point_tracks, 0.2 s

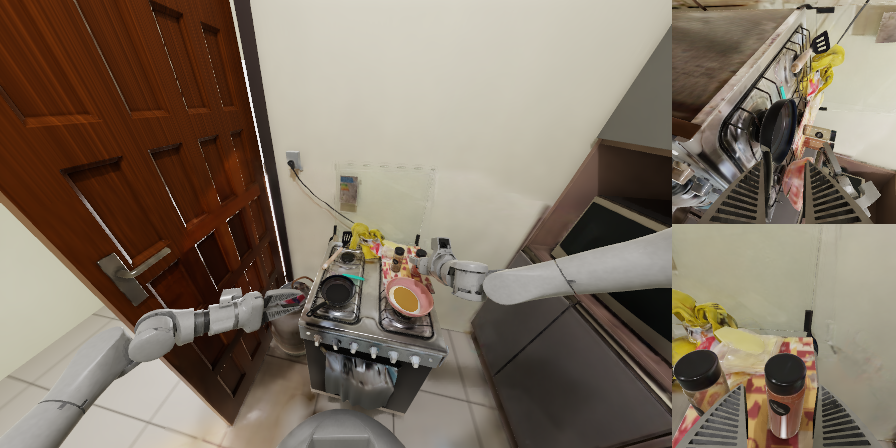R 343 145 789, 9 5 99, 99 7 -9, 70. L -130 245 628, 78 3 62, 21 -95 -21, 38. Base. Camera 665, 0 -85 -53
0: (432.3, 264.2, 0.669)
1: (409.0, 258.6, 0.793)
2: (431.8, 260.5, 0.784)
10: (257.5, 308.7, 0.553)
11: (297.2, 291.8, 0.622)
12: (294.3, 307.3, 0.634)
base: (0.000, 0.000, 0.000)

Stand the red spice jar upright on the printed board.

0: (433.8, 264.8, 0.657)
1: (409.6, 259.1, 0.781)
2: (433.4, 261.0, 0.772)
10: (257.5, 308.6, 0.553)
11: (297.3, 291.6, 0.621)
12: (294.3, 307.6, 0.634)
